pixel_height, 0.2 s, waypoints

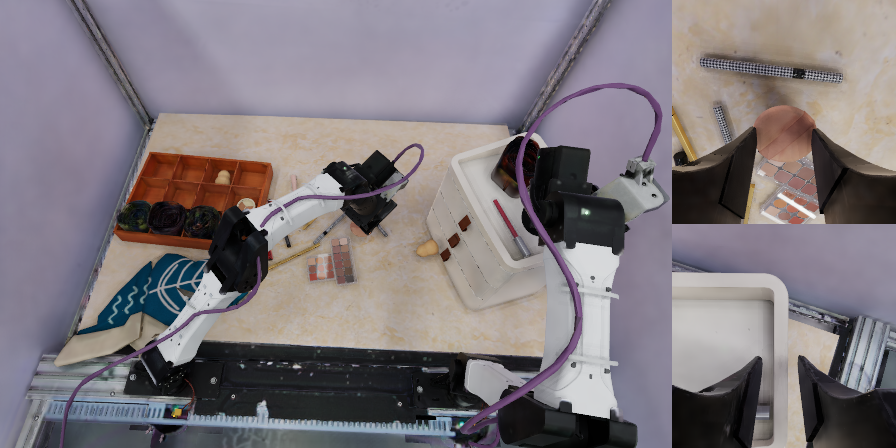R 415 585 305, 79 58 22, 28 -1 -96, 32. L 76 844 486, 31 91 27, 66 0 -75, 46. Camera 894, 1 87 50, 100 -1 0

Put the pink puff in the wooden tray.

R574239309501501501499 L345213089494490500454
